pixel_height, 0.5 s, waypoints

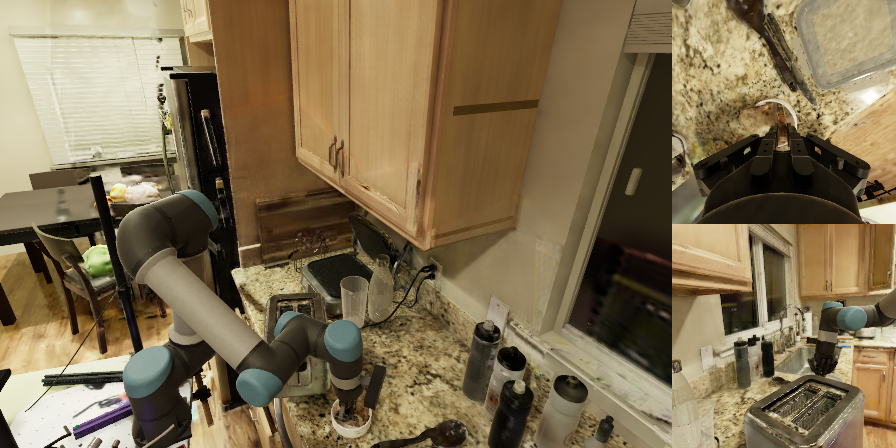R 36 810 650, 7 98 19, -36 21 -91, 13. Camera 919, 0 42 91, 100 0 0

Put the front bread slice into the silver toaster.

R351394165499502500499
